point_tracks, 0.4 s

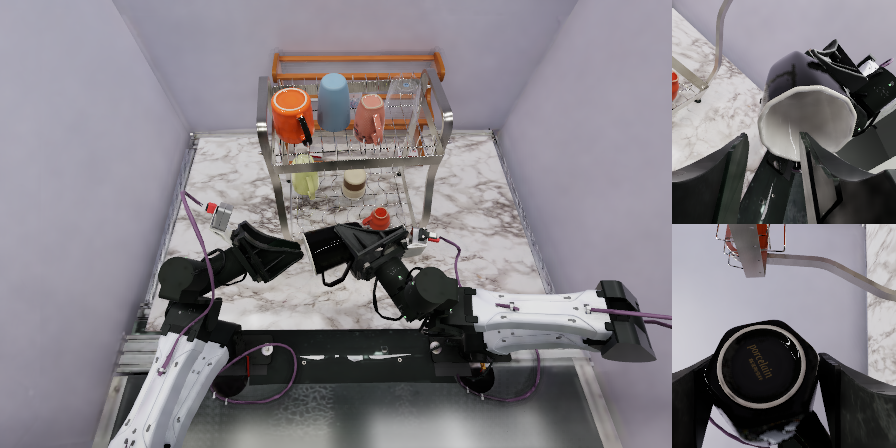R 19 26 605, -52 -76 38, 2 43 90, 77. L -83 49 605, 88 -48 6, 22 29 -93, 43. Camera 855, 0 -49 -87
0: (381.4, 288.9, 0.560)
1: (346.2, 226.8, 0.561)
2: (345.6, 246.3, 0.648)
10: (238.5, 279.1, 0.598)
11: (295.0, 255.4, 0.576)
12: (291.9, 243.4, 0.634)

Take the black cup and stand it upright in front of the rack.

0: (381.4, 288.9, 0.560)
1: (346.0, 231.4, 0.580)
2: (345.7, 242.7, 0.630)
10: (254.8, 272.7, 0.610)
11: (310.7, 248.4, 0.590)
12: (305.9, 237.8, 0.648)
